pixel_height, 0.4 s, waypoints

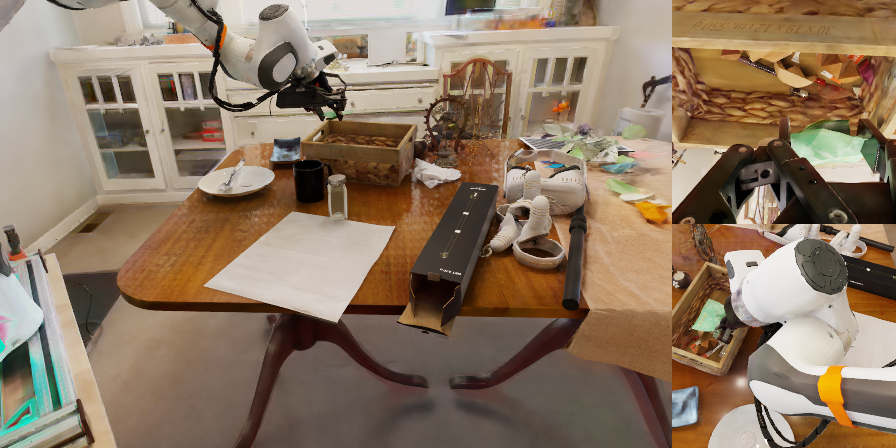R -24 279 1196, 32 80 50, -90 9 43, 53. Camera 470, -2 46 89, 100 4 0

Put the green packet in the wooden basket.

R336137120502501498460
